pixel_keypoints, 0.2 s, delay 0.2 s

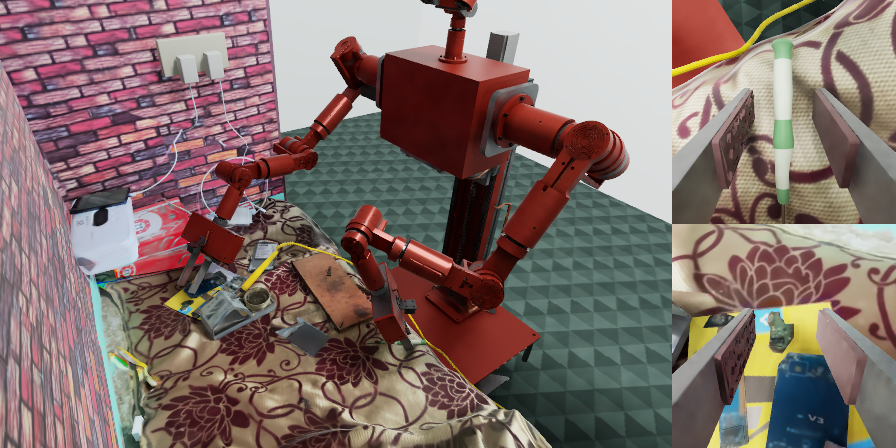R -373 152 1084, -44 90 -6, -78 -35 51, 38. L 162 262 983, 42 74 52, 2 56 -83, 36. Camera 793, 0 -83 -56

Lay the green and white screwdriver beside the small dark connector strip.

R375526500361598498345581502 L551622503571685505568659499
